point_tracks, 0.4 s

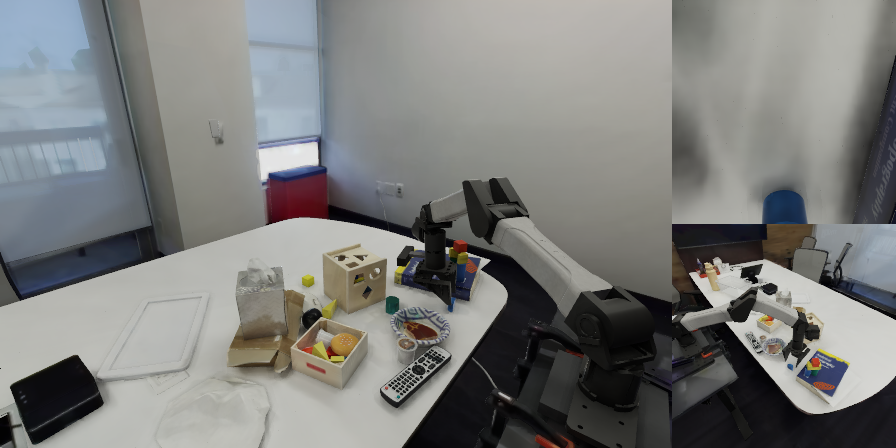R 330 204 1004, 10 94 34, 46 -35 82, 66. Camera 602, -2 -93 -36
0: (451.3, 257.3, 0.963)
1: (448.1, 302.9, 0.969)
2: (453.7, 287.5, 1.039)

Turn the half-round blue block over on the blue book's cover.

0: (453.4, 265.5, 0.970)
1: (449.7, 311.0, 0.972)
2: (455.6, 296.1, 1.042)
